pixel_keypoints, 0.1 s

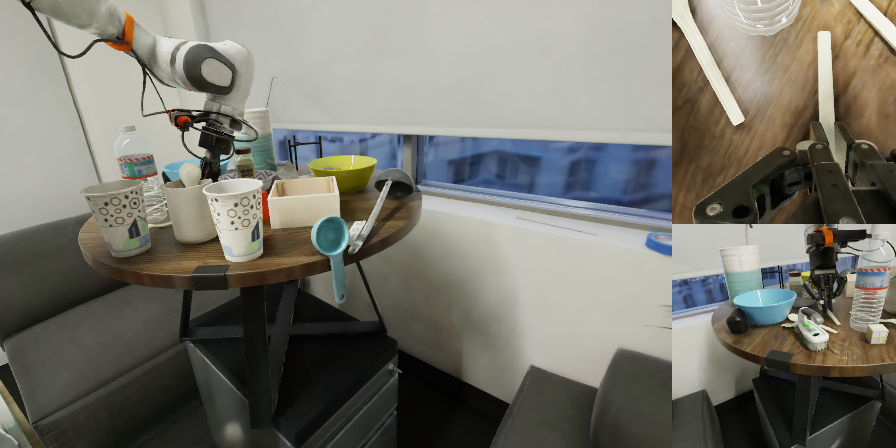R -318 -62 811, -31 94 16, -47 -29 83, 12. Camera 246, -5 -93 -37

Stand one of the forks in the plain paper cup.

R378349444363426469365424459
